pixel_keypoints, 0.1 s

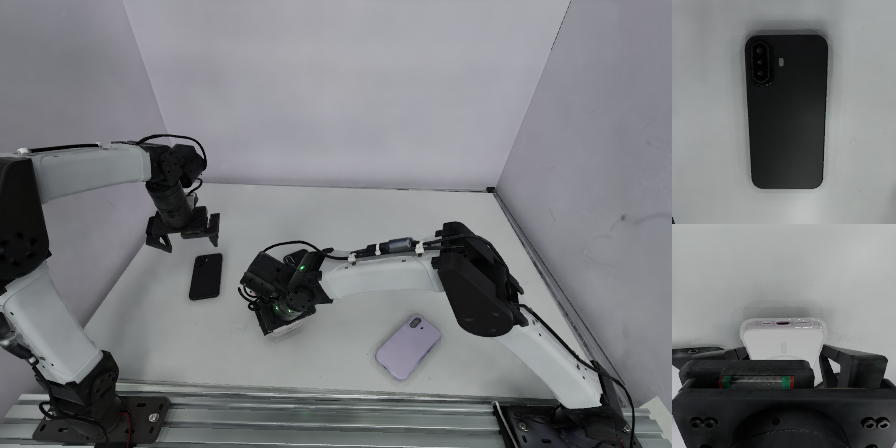R -123 198 716, -32 40 86, -85 27 -45, 75. L -330 47 738, -5 65 76, 98 -10 16, 99. Camera 652, 2 -76 -65

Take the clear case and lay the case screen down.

R460622515466626507438645529 L340477500386526501328535499
